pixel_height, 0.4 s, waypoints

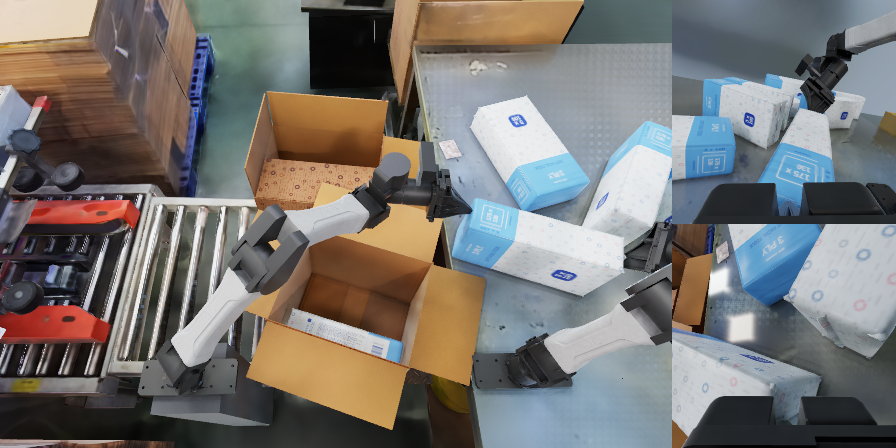R 593 762 322, -37 75 55, 90 45 -1, 0. L 286 741 437, 100 -1 -9, -9 -22 -97, 0. Camera 1212, 0 88 48, 100 0 0

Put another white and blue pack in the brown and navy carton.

R615257478505503509500 L477215491504507495500
